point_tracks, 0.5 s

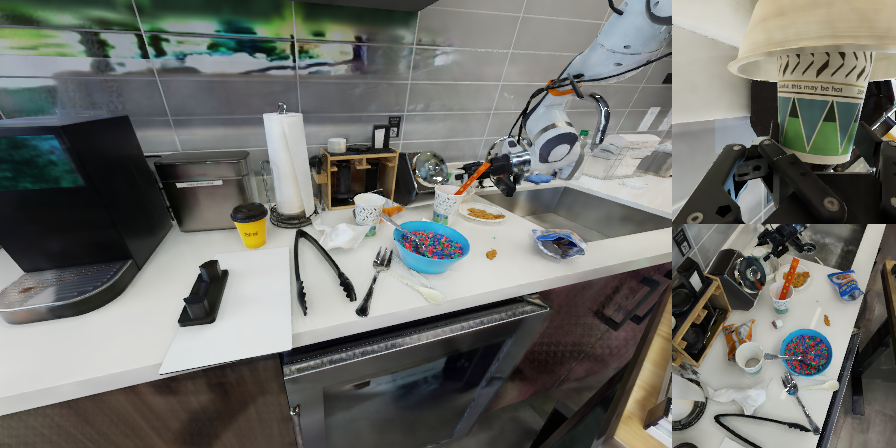R 450 -186 871, -92 14 37, -27 47 -84, 68. Camera 370, 0 -87 -49
0: (492.1, 167.4, 0.828)
1: (453.2, 171.5, 0.909)
2: (457.1, 178.2, 0.834)

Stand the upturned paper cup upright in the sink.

0: (489.4, 172.3, 0.839)
1: (451.3, 176.7, 0.922)
2: (454.8, 183.6, 0.848)
